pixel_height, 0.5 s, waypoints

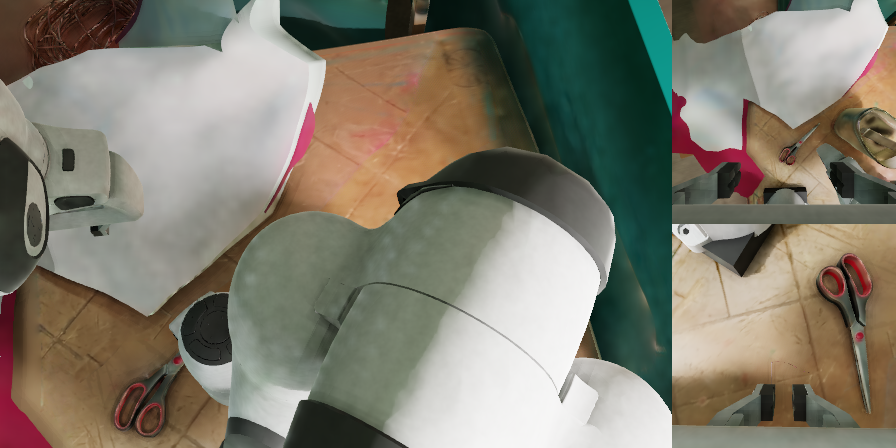R -107 983 177, 0 100 0, -67 1 75, 14. L -284 735 287, -1 100 -1, 99 1 13, 78. Camera 1053, 0 93 37, 100 0 0

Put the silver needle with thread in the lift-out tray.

R270401009501499500500
